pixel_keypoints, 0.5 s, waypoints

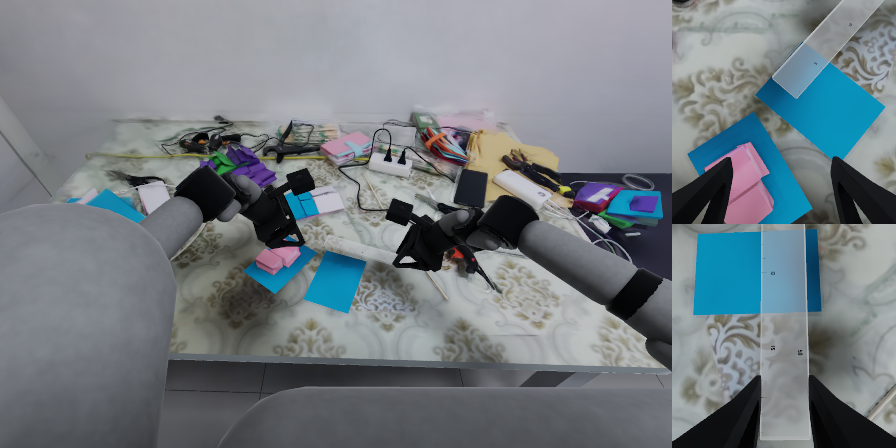R 133 71 692, -55 43 71, 35 -66 67, 29. L -85 14 681, 52 42 74, 36 68 -64, 61. Base. Camera 643, 1 -70 -72

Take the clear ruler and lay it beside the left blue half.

R614508483568567469566546459 L431477472477552446475501461 B500500500
